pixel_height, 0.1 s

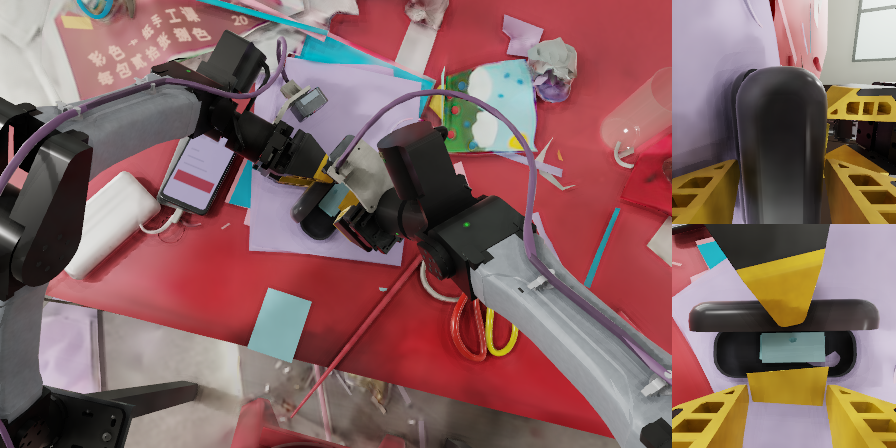R 41 665 202, -45 82 36, 63 -1 78, 44. L -9 685 244, 86 32 -39, 25 -94 -21, 50. Camera 736, 1 97 25, 100 -2 0

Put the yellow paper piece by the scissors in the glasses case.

R357201068500500500495 L321176051500500500496
